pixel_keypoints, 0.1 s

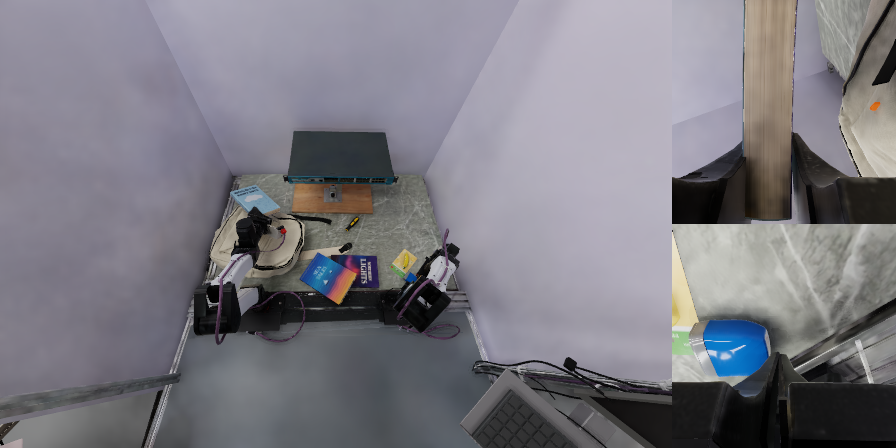R 374 252 955, 6 40 91, 76 57 -30, 0. L -354 -54 946, 5 -66 75, -26 72 65, 22. Camera 975, 3 -51 -86

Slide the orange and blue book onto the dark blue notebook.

R595576479583582481587586481 L411508496420483488421477503
